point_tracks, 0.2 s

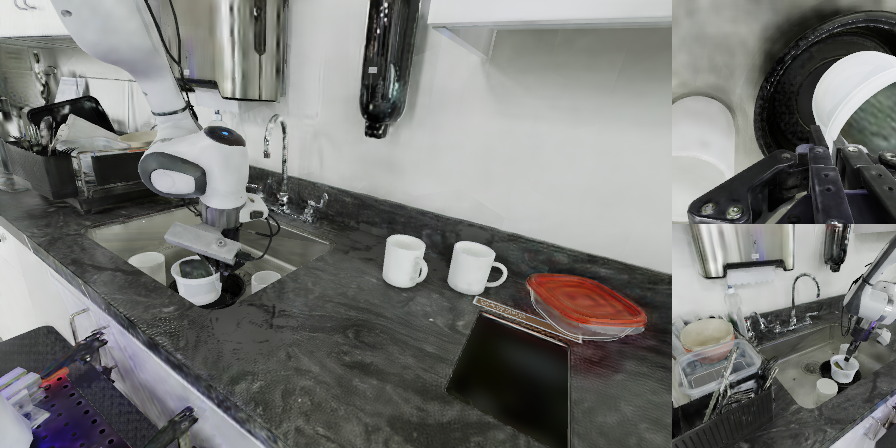R -267 119 768, -21 80 56, -95 -31 9, 5. Camera 360, 8 -93 -37
0: (221.8, 234.9, 0.701)
1: (225.8, 277.3, 0.767)
2: (216.1, 273.8, 0.769)

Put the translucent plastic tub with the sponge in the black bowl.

0: (226.4, 240.9, 0.715)
1: (229.9, 281.7, 0.781)
2: (222.0, 279.0, 0.783)
